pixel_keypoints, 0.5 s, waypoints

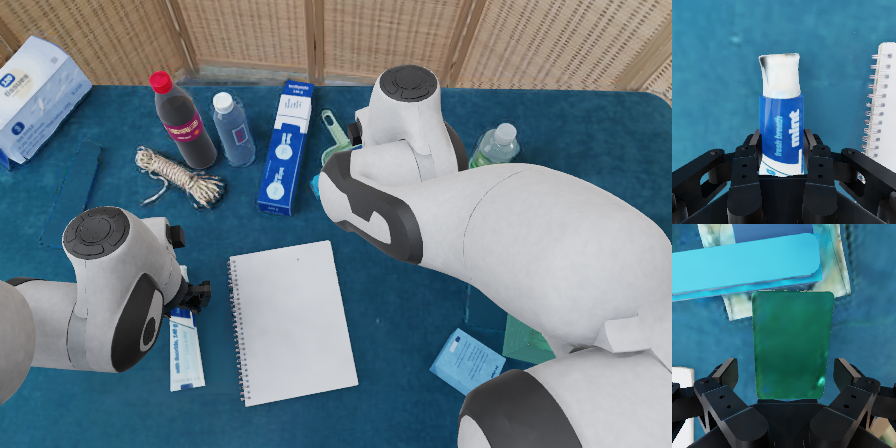R 85 -37 899, 0 40 91, 95 -29 13, 85. L -259 142 842, 0 41 91, 98 -16 8, 34. Camera 855, 1 -41 -91

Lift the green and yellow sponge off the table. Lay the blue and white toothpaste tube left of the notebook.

R554415504521478504573454503 L325594502370620503324632500
